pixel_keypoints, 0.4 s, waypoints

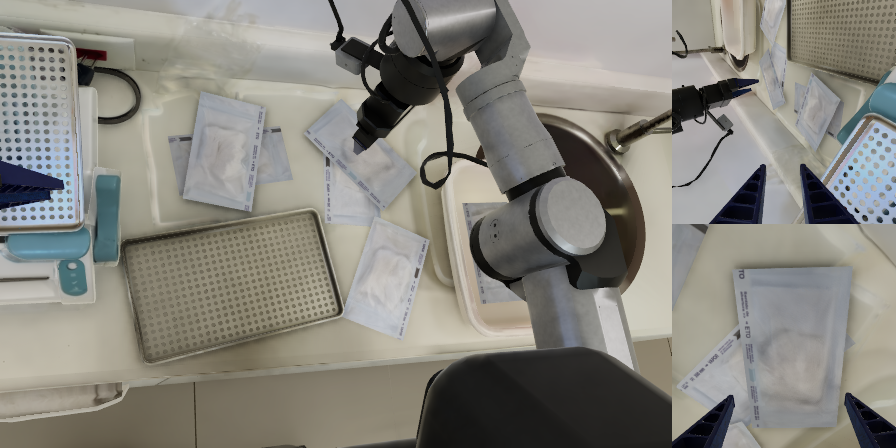R 57 -141 920, -32 29 90, 61 -66 43, 80. L -285 -32 581, 61 0 79, -75 33 58, 27. Camera 852, 34 -28 -90

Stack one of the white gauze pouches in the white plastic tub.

R565348561515427554552368553 L105442500202465503226438498
